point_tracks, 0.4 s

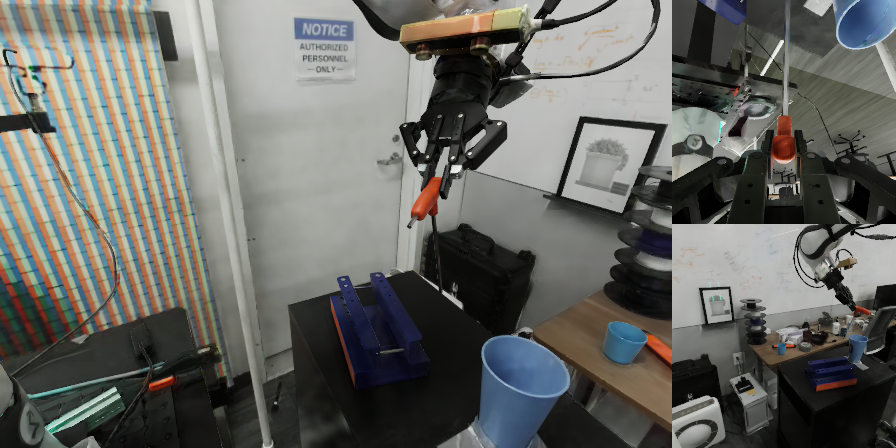R 122 -46 406, -31 92 -25, 83 14 -54, 18. Camera 446, -2 -91 -41
0: (457.4, 104.5, 0.436)
1: (420.5, 184.9, 0.417)
2: (451.8, 187.2, 0.396)

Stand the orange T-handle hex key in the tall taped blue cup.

0: (471.0, 96.7, 0.416)
1: (440.7, 181.4, 0.392)
2: (458.3, 182.6, 0.381)
